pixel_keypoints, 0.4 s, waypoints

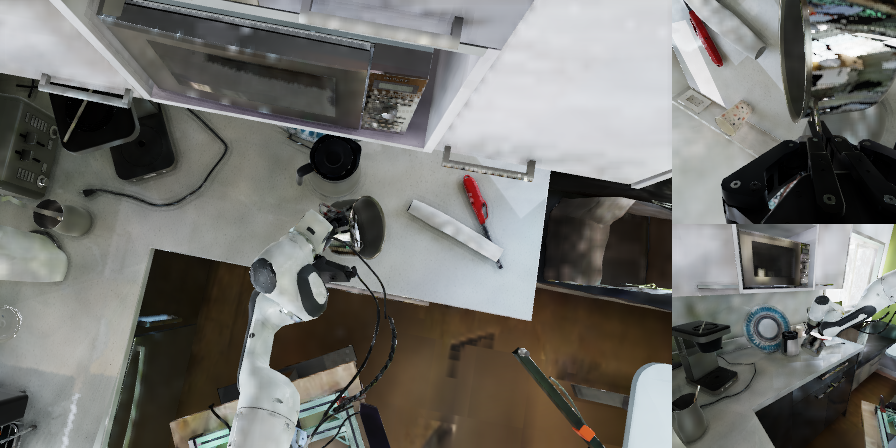R 12 -19 1271, 46 -36 81, -86 3 50, 5. Camera 1467, 0 -14 -99

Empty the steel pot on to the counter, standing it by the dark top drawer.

R519525479527490492519491484
